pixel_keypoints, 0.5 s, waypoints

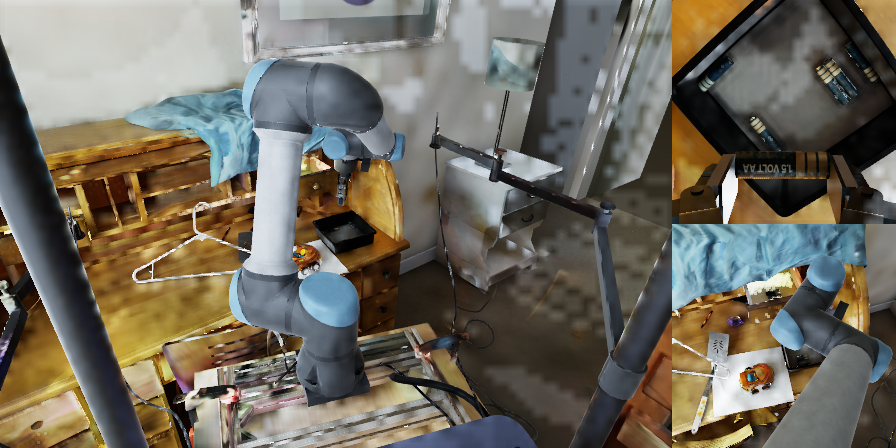R 23 -93 1416, -7 80 60, -20 58 -79, 45. Camera 816, 0 -86 -51

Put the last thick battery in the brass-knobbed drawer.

R495373463492416461486420486
